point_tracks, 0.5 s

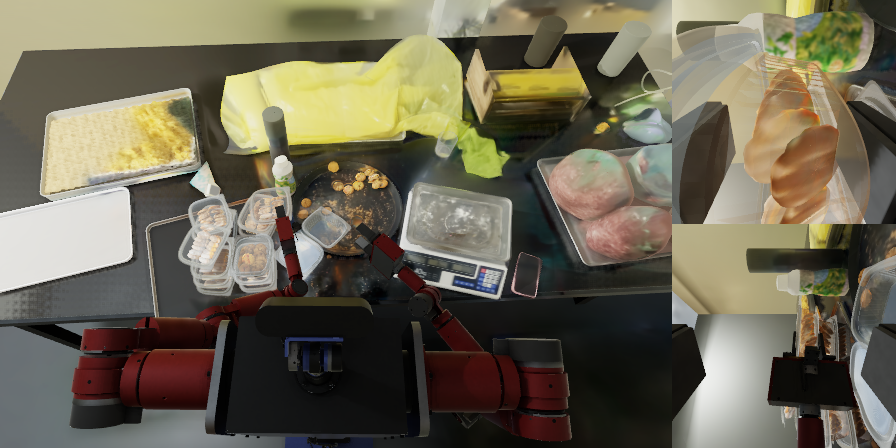R 78 35 1257, -70 -62 35, 0 48 88, 78. L -183 -31 1360, -26 -81 53, 1 54 84, 49. Camera 1313, 0 -47 -88
0: (390.3, 260.8, 1.216)
1: (362.1, 227.8, 1.214)
2: (360.5, 242.3, 1.300)
10: (288.2, 244.8, 1.296)
11: (282.3, 220.5, 1.389)
12: (279.7, 208.9, 1.331)

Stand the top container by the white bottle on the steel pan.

0: (390.3, 260.8, 1.216)
1: (362.1, 227.9, 1.215)
2: (360.6, 242.3, 1.300)
10: (296.1, 248.1, 1.250)
11: (296.3, 219.8, 1.338)
12: (294.5, 209.4, 1.281)
